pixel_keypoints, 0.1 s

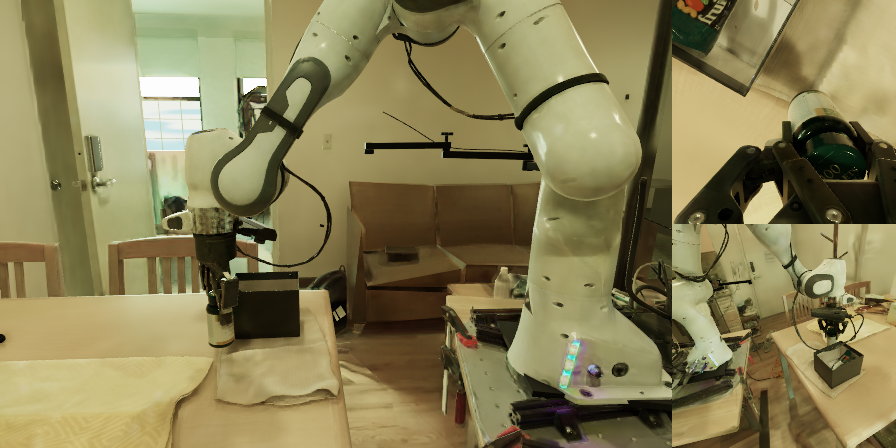R -224 174 771, -1 97 23, 60 19 -78, 50. Camera 447, 0 -97 -23

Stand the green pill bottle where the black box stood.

R383542499385626478390634518
